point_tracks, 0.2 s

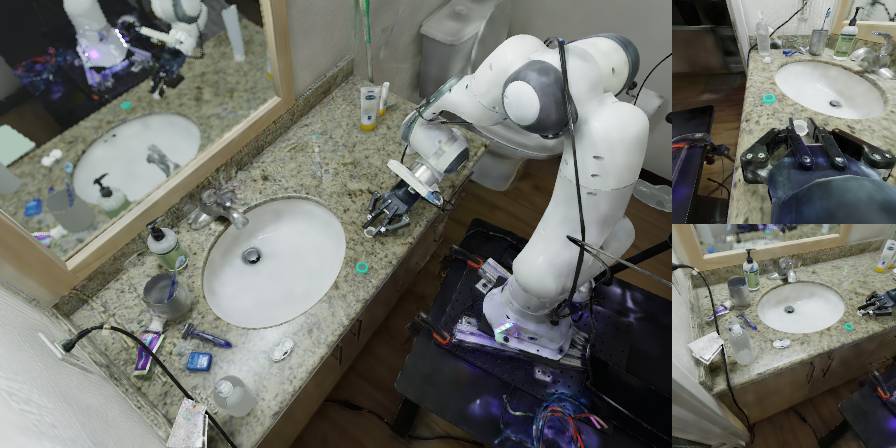R 97 14 1124, -69 72 4, -64 -64 41, 31. Camera 974, 0 -53 -85
0: (401.8, 197.7, 1.119)
1: (377.6, 235.3, 1.114)
2: (365.0, 223.3, 1.134)

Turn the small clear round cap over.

0: (401.9, 197.2, 1.117)
1: (373.8, 231.3, 1.118)
2: (368.8, 226.4, 1.126)
